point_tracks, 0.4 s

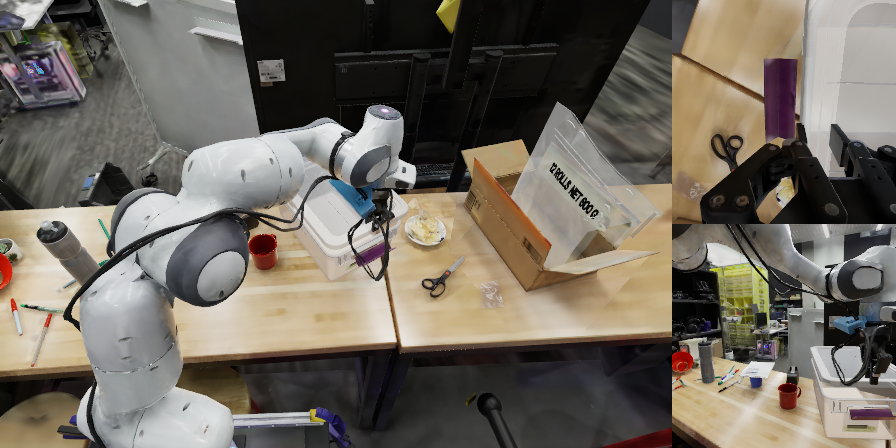R 97 -1 1002, -1 67 74, -54 -63 56, 28. Camera 976, 1 -66 -75
0: (376.0, 191.0, 0.912)
1: (377.3, 229.4, 0.988)
2: (366.8, 218.2, 1.015)

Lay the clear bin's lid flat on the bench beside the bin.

0: (375.4, 190.7, 0.912)
1: (373.4, 225.6, 0.996)
2: (369.1, 220.9, 1.007)
